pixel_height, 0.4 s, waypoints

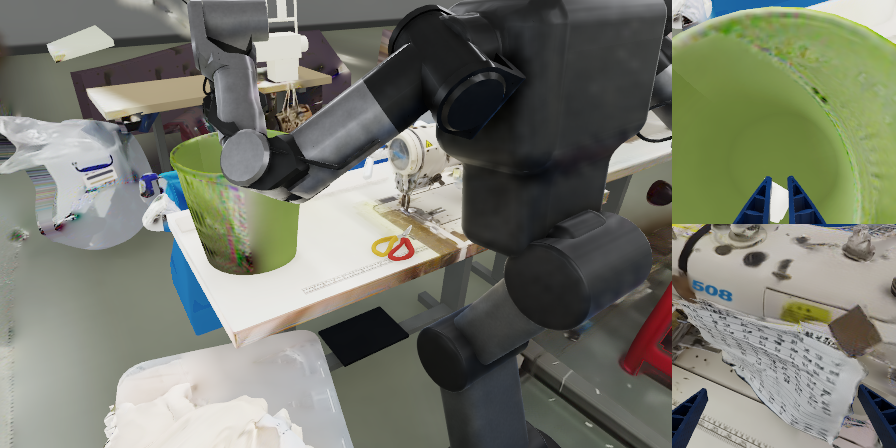R 523 400 1158, -67 60 44, 57 2 82, 101. L -203 324 924, -13 85 51, 97 0 24, 10. Camera 620, 0 50 86, 100 0 0

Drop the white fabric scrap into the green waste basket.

L241145278501502500490
